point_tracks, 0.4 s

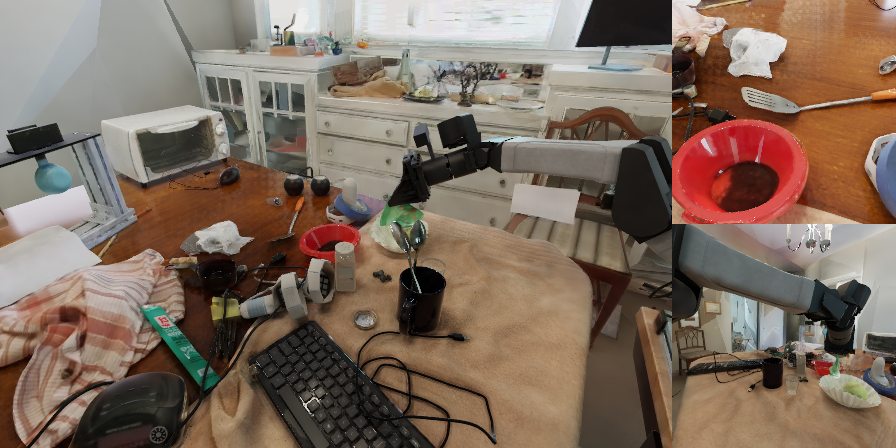R 134 -49 815, -89 26 38, 24 -46 86, 1. Camera 509, 0 -86 -51
0: (444.8, 187.9, 0.769)
1: (392.8, 204.9, 0.806)
2: (393.7, 201.3, 0.824)

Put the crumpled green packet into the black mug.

0: (480.0, 167.2, 0.696)
1: (419.3, 180.3, 0.724)
2: (419.3, 176.8, 0.741)
